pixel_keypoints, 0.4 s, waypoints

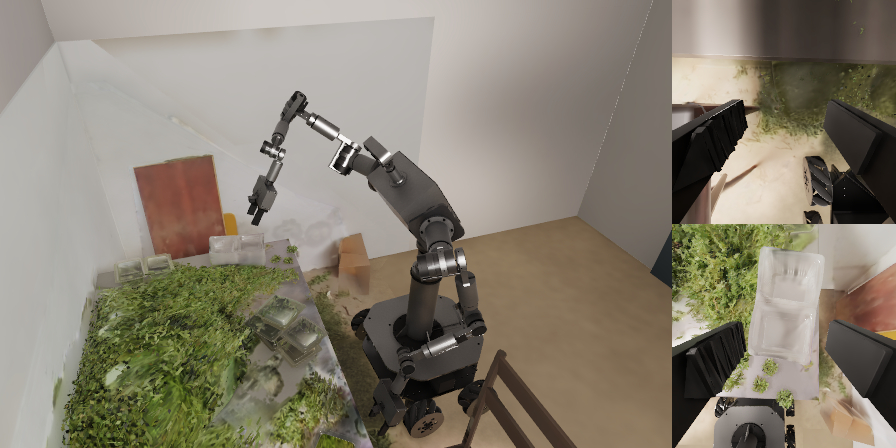R -343 -29 1913, -44 82 36, -35 -53 77, 72. L 157 756 1749, -33 84 43, -34 -53 78, 72. Base. Camera 1273, 0 -83 -56

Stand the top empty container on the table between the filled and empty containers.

R429453500 L553764500 B513501500
